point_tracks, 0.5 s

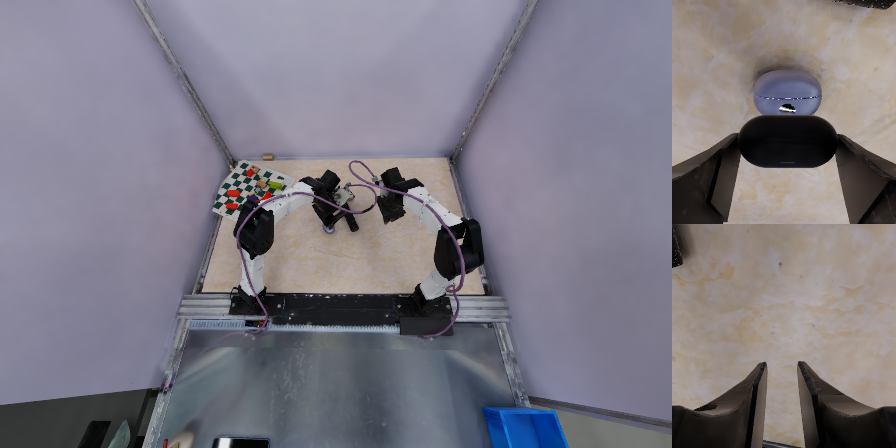R 207 -18 979, -7 21 98, 94 -30 13, 23. L -38 -17 1035, 29 34 89, 51 73 -45, 69. Camera 974, -4 -49 -87
0: (397.4, 211.6, 0.862)
1: (383.0, 221.1, 0.976)
2: (393.0, 217.9, 0.982)
10: (316.8, 208.5, 0.928)
11: (332.4, 227.7, 1.015)
12: (321.9, 212.4, 1.055)

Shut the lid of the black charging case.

0: (397.4, 211.6, 0.862)
1: (383.2, 221.0, 0.976)
2: (392.8, 217.9, 0.982)
10: (317.7, 212.6, 0.952)
11: (330.4, 227.3, 1.049)
12: (324.9, 219.2, 1.070)
